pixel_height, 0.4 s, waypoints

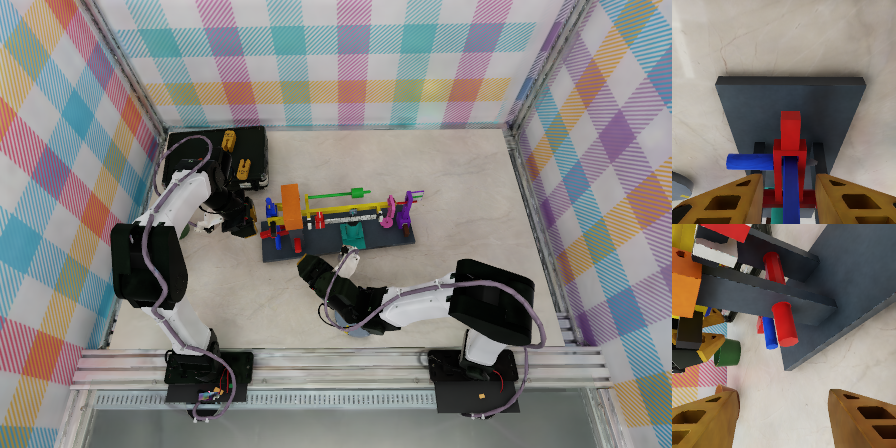R -71 855 380, -54 41 74, 53 85 -8, 46. L -221 855 490, 37 93 4, -14 1 99, 26. Camera 960, -1 87 50, 100 1 0

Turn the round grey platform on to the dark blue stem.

R332275104472481444501 L253225105500500500501
